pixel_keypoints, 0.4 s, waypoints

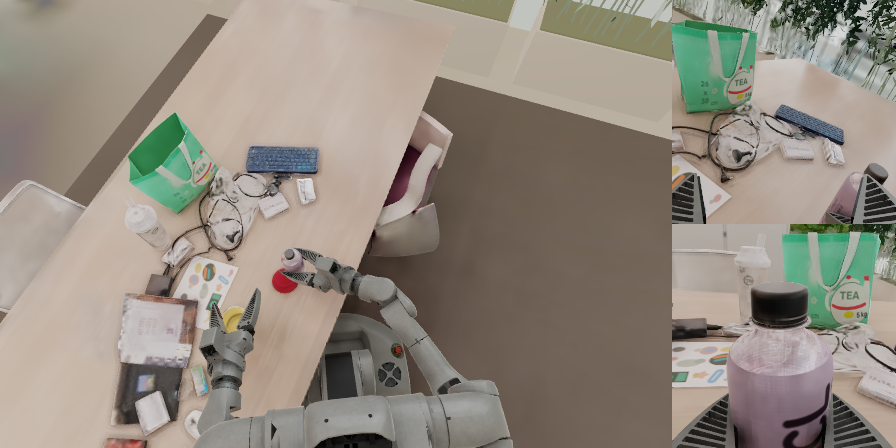R -143 119 1337, -84 -22 50, 42 -84 34, 70. L -267 203 1141, -8 -66 75, 92 -33 -19, 119. Camera 1378, -2 -45 -89

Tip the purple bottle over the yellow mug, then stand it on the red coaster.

R471582490436579497441557481 L396670500423602501380623499
